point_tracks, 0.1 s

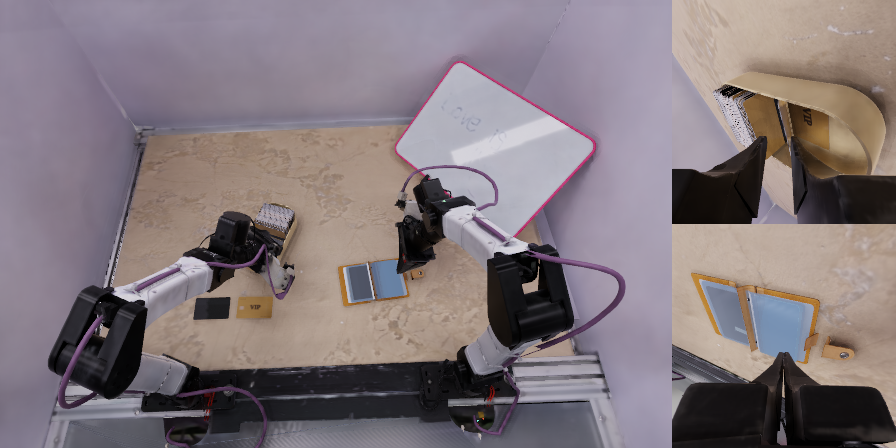R 156 103 947, -37 39 84, 92 4 38, 0. L -178 40 980, 44 -8 90, -42 86 28, 26. Camera 938, -2 -47 -88
0: (428.5, 250.1, 0.846)
1: (396.8, 266.6, 0.943)
2: (403.9, 266.6, 0.951)
10: (232.6, 245.8, 0.872)
11: (261.6, 247.6, 0.986)
12: (268.4, 231.9, 0.974)

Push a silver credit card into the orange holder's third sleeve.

0: (428.6, 250.0, 0.846)
1: (396.8, 266.5, 0.943)
2: (403.9, 266.5, 0.951)
10: (232.7, 244.9, 0.880)
11: (264.9, 248.5, 0.988)
12: (269.0, 234.8, 0.981)
